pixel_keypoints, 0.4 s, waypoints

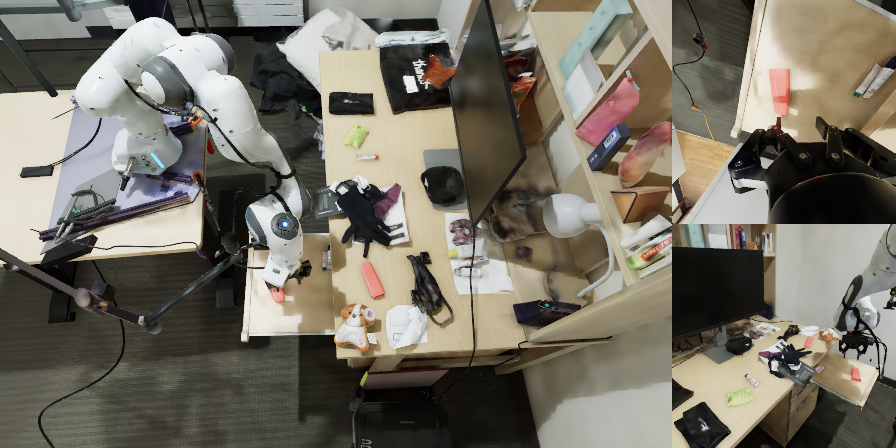R -147 185 1316, -8 52 85, 92 -28 26, 64. Camera 1275, 1 -44 -90

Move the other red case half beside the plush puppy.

R430550506423584508447573501
